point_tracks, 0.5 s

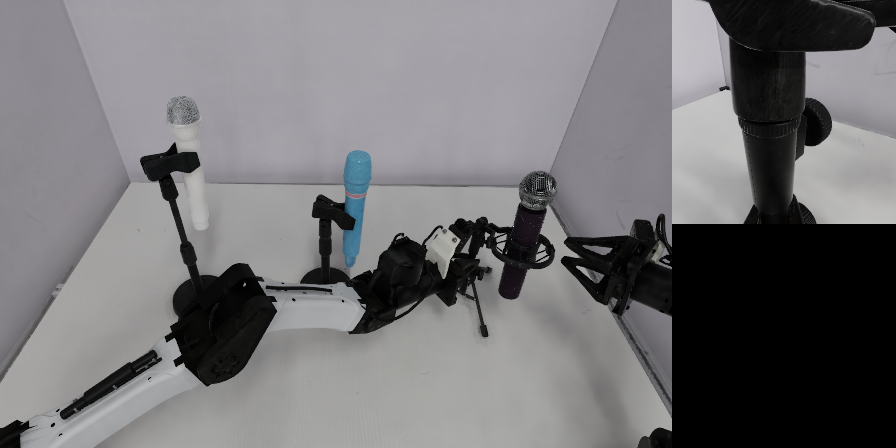R 355 44 649, -67 -36 65, -21 -75 -63, 41. L 252 70 812, 86 -26 44, 50 55 -67, 14. Camera 680, 1 -76 -65
0: (665.8, 290.8, 0.571)
1: (570.1, 267.3, 0.668)
2: (575.7, 239.0, 0.629)
10: (420.7, 281.8, 0.759)
11: (476.7, 266.8, 0.800)
12: (463.9, 255.9, 0.823)

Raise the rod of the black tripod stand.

0: (635.1, 293.8, 0.602)
1: (547.3, 264.3, 0.682)
2: (549.8, 254.2, 0.671)
10: (420.6, 281.8, 0.759)
11: (474.0, 264.7, 0.805)
12: (466.4, 258.2, 0.818)
